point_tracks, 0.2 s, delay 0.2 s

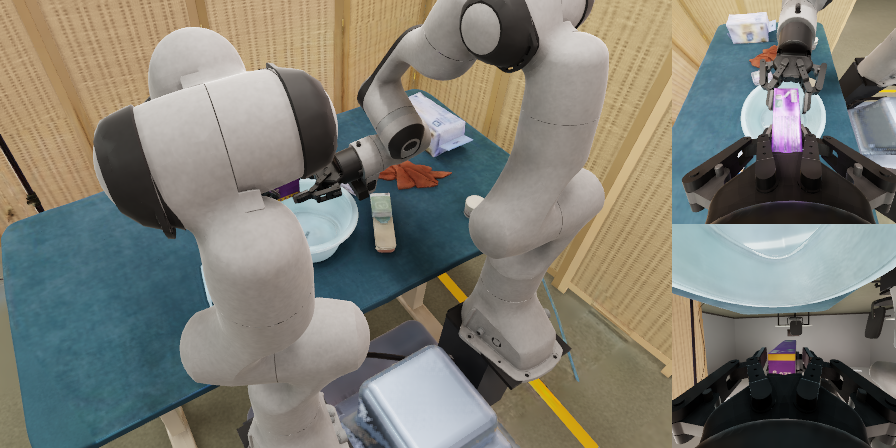R -93 -80 1124, -91 40 -13, 39 66 -65, 56. L -148 -76 1088, 51 35 79, 51 62 -60, 37. Camera 942, 0 -69 -72
0: (342.7, 167.9, 1.140)
1: (289.2, 178.5, 1.149)
2: (300.4, 199.1, 1.100)
10: (231.0, 164.9, 0.993)
11: (273.7, 196.8, 1.071)
12: (262.5, 181.6, 1.105)

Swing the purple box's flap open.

0: (345.2, 172.0, 1.132)
1: (291.5, 183.1, 1.144)
2: (302.7, 204.4, 1.095)
10: (231.0, 165.0, 0.993)
11: (273.6, 196.8, 1.071)
12: (262.5, 181.7, 1.105)
